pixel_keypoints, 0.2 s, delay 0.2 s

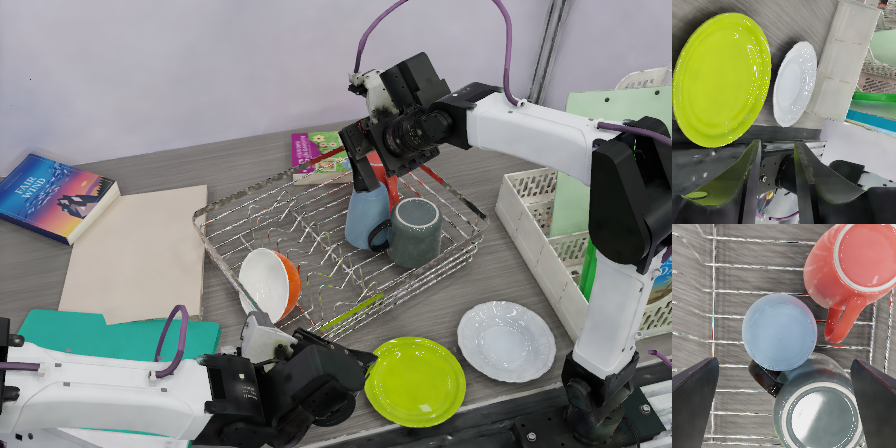R 69 -83 1064, -42 10 90, 79 -45 42, 83. L 32 181 864, 32 -22 92, 35 -87 -33, 20. Camera 890, 0 -69 -72

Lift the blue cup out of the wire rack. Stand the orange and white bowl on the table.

R582396496518441495564402495 L467693491510609492486680500
